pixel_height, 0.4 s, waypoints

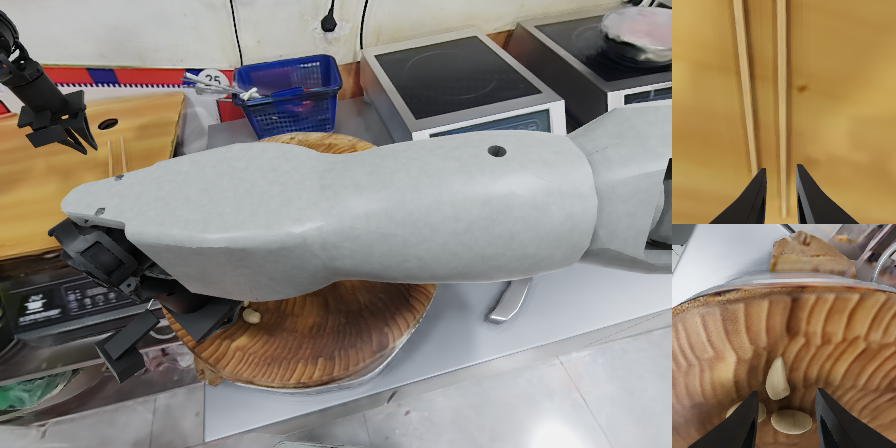R -183 400 143, -3 100 4, -77 -5 63, 35. L -525 379 484, 0 100 0, -90 0 -43, 18. Camera 555, -5 81 58, 100 6 0

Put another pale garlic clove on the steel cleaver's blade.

R226320136499501500490 L087146176500500500501
